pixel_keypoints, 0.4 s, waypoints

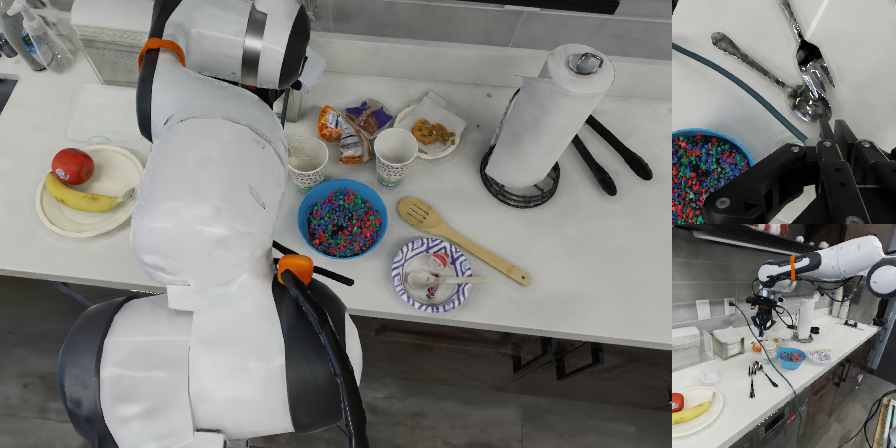R -142 -162 875, -22 48 85, -35 -85 40, 9. Camera 915, 0 -45 -89

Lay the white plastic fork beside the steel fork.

R367316442396388460392374456
